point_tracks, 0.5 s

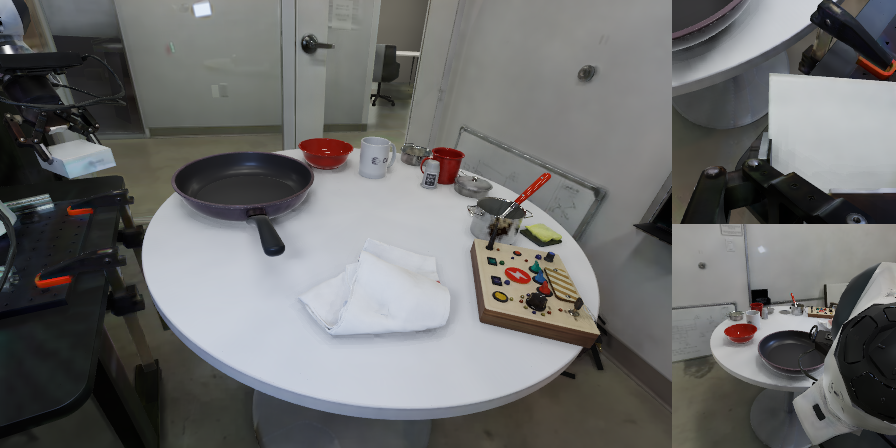R -532 -137 678, 50 85 17, -46 43 -78, 86. Camera 368, 6 -85 -52
0: (39.3, 103.9, 0.658)
1: (103.3, 150.7, 0.720)
2: (48.0, 164.6, 0.637)

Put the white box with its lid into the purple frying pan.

0: (131.4, 102.0, 0.675)
1: (183.6, 148.5, 0.732)
2: (146.8, 160.3, 0.662)
